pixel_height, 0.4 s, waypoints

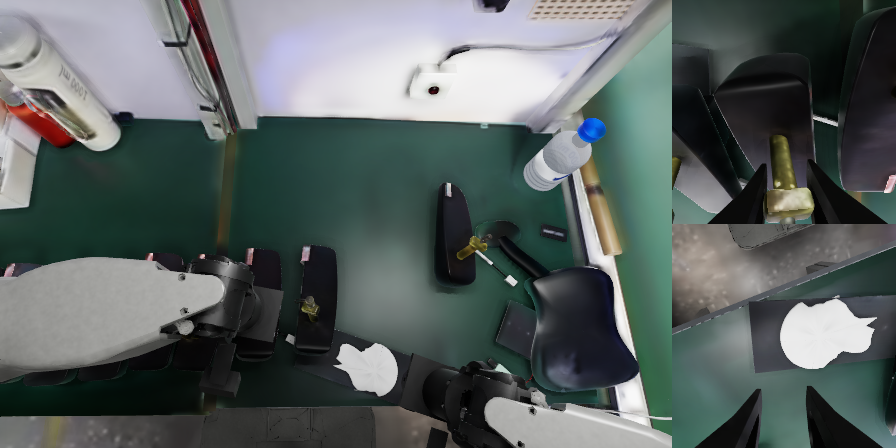R 136 621 -41, -17 98 7, -93 -18 32, 29. L -110 607 53, -1 100 0, -98 -1 18, 26. Camera 713, 3 95 31, 100 -3 0

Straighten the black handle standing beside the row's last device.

R416382091500500500501 L252315100501500499474
